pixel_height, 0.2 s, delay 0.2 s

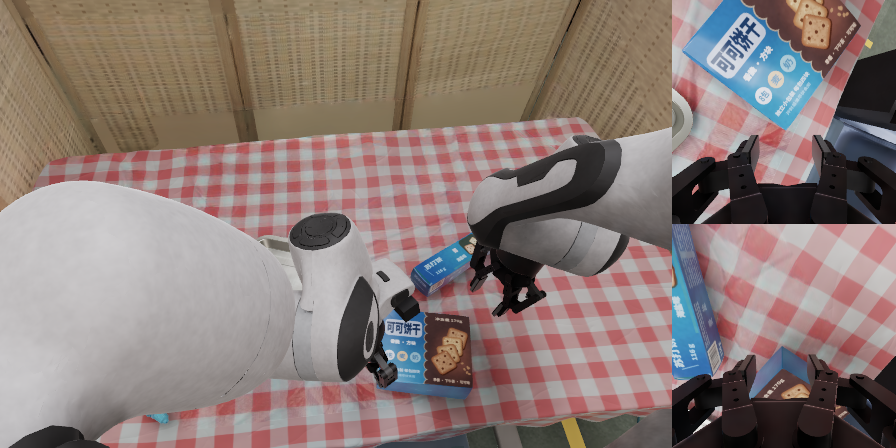R 272 737 375, -19 97 -14, 53 -2 -85, 47. L 62 734 251, 24 96 -13, 52 -24 -82, 48. Camera 837, 0 81 58, 100 -1 0

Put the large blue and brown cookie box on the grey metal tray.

R485301104500498505499 L371370108501499499500
